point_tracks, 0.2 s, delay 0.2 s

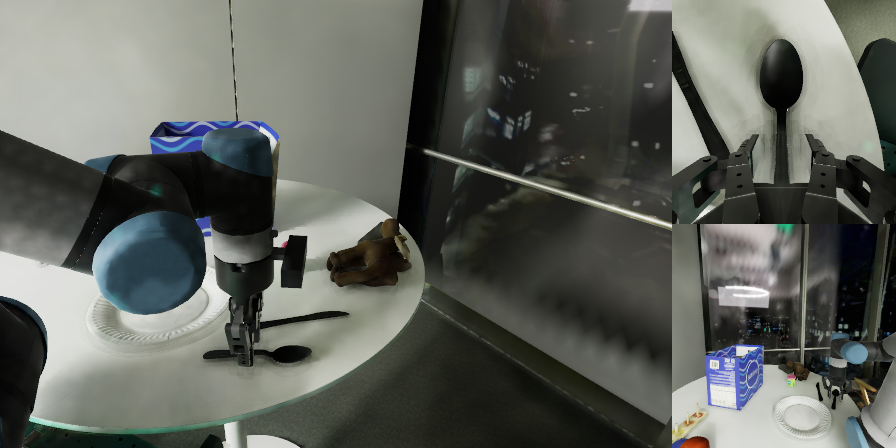R -125 172 574, -5 90 43, -1 43 -90, 40. Camera 438, 5 -90 -43
0: (245.4, 272.5, 0.523)
1: (253.2, 329.3, 0.601)
2: (244.6, 358.4, 0.547)

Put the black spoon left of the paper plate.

0: (246.1, 276.1, 0.526)
1: (253.8, 332.2, 0.604)
2: (245.3, 361.5, 0.550)
